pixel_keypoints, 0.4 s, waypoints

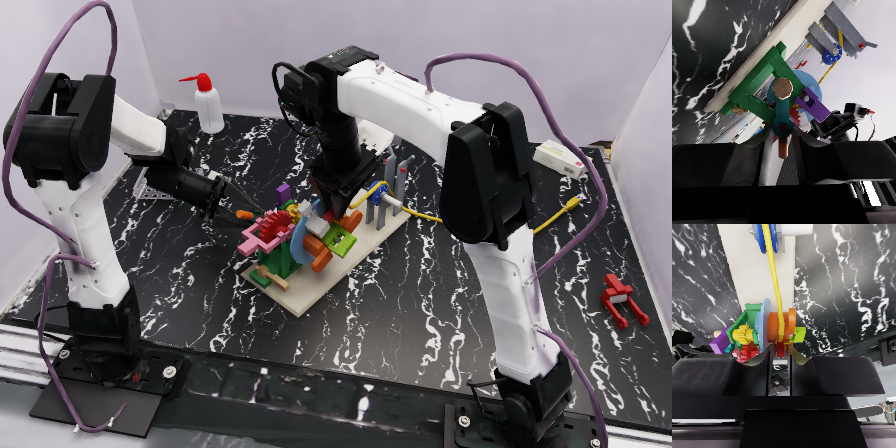R 2 -31 838, 16 52 84, 73 51 -45, 21. L -147 -13 903, 89 38 26, 41 -90 -11, 28. Camera 716, 0 -72 -69

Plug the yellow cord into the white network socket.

R488405502491466499508482502 L355448500421481505416495503
